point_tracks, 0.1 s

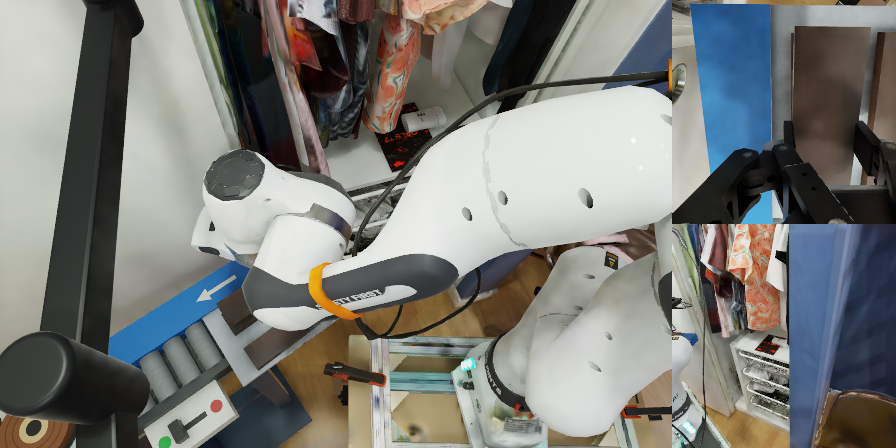R -114 101 799, -1 46 89, 59 72 -36, 45. Camera 968, 0 -45 -89
0: (262.6, 253.8, 0.692)
1: (262.0, 266.8, 0.811)
2: (281.8, 294.7, 0.787)

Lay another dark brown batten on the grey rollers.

0: (240.3, 266.6, 0.683)
1: (249.0, 286.4, 0.795)
2: (256.4, 297.5, 0.786)
